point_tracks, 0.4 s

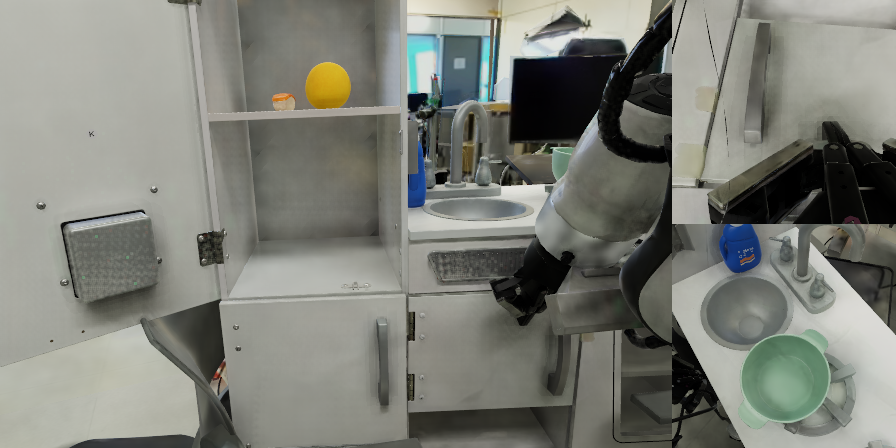R 251 123 593, -1 65 76, -99 9 -9, 0. Camera 422, -5 -97 -25
0: (558.6, 263.8, 0.501)
1: (530.8, 315.0, 0.594)
2: (516.2, 316.6, 0.592)

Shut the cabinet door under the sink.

0: (581.5, 231.6, 0.455)
1: (563.2, 297.7, 0.544)
2: (516.8, 302.6, 0.537)
